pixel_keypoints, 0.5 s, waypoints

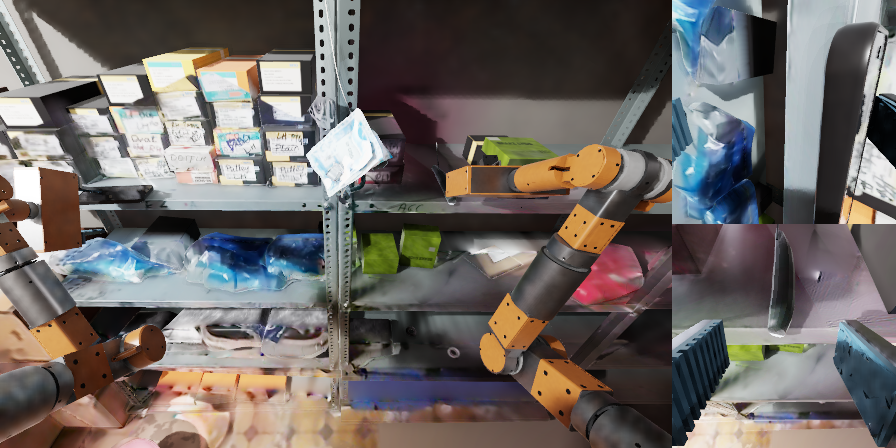R 280 -73 603, 0 -4 100, 100 1 0, 52. L -572 -31 690, -7 -4 100, -3 -100 -4, 88. Base. Camera 367, 1 -81 -59

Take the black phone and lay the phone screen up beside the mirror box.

R666438500615447501652447500 L210469480256439485259508482 B500500501
